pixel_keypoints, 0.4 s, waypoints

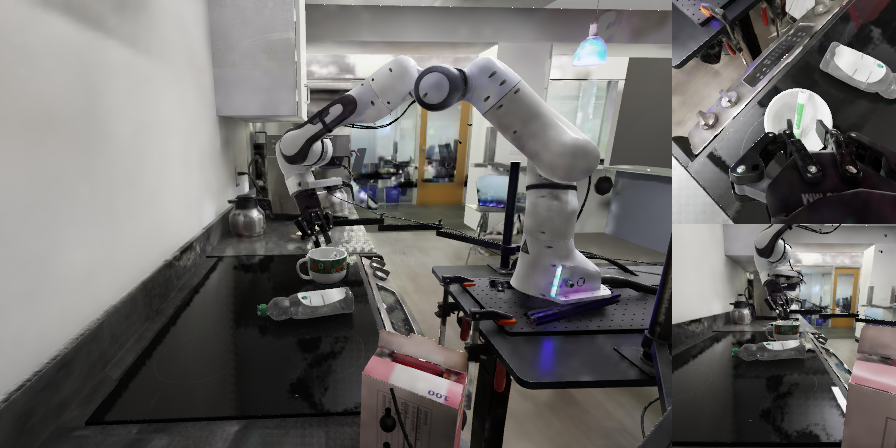R -40 57 1086, 35 93 -13, -72 18 -67, 41. Camera 442, 0 -97 -24

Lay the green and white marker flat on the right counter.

R481501492502552493485560488
